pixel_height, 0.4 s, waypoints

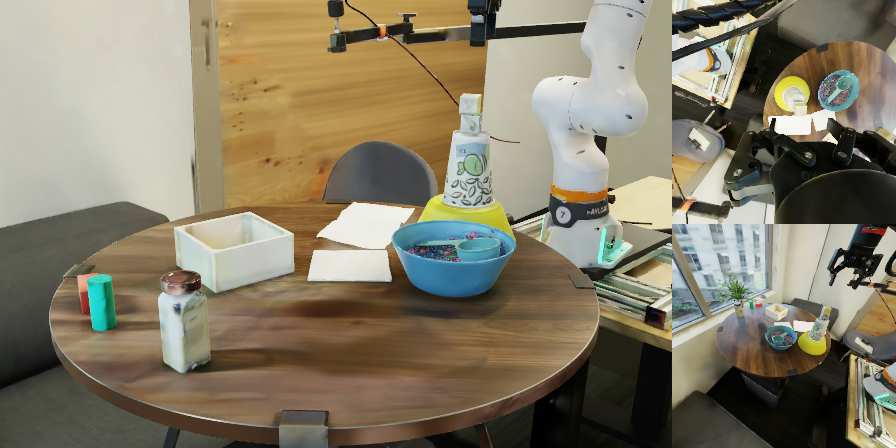R 232 102 1195, -1 100 0, -36 -1 -93, 88. Camera 431, 0 32 95, 100 0 0

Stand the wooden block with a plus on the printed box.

R482037333501500498499
